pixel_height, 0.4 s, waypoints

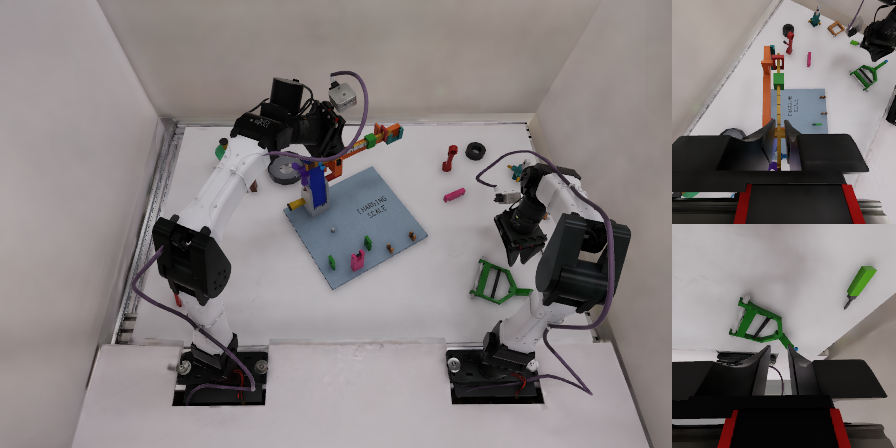R 428 877 408, 2 99 -11, 99 0 16, 26. L 1 673 593, 74 52 42, 51 -2 -86, 17. Camera 950, -1 87 50, 100 1 0

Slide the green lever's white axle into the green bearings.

R516264065495499500499 L340145277500500500501
